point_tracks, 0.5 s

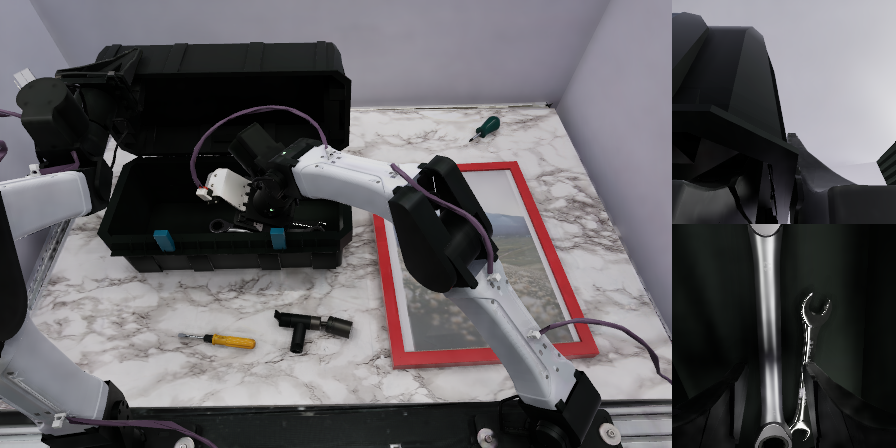R -125 5 841, -43 35 83, 11 -89 43, 43. L -322 -257 679, -1 -89 46, 0 -46 -89, 17. Camera 707, -1 -60 -80
0: (293.4, 202.4, 0.741)
1: (269.4, 241.2, 0.827)
2: (275.0, 212.4, 0.854)
10: (114.6, 120.1, 0.623)
11: (126.8, 51.6, 0.662)
12: (136.8, 70.5, 0.695)

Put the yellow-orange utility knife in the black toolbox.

0: (273.6, 174.5, 0.578)
1: (237.6, 226.4, 0.656)
2: (247.4, 192.3, 0.686)
10: (114.6, 120.1, 0.623)
11: (127.7, 53.3, 0.665)
12: (136.0, 68.9, 0.692)
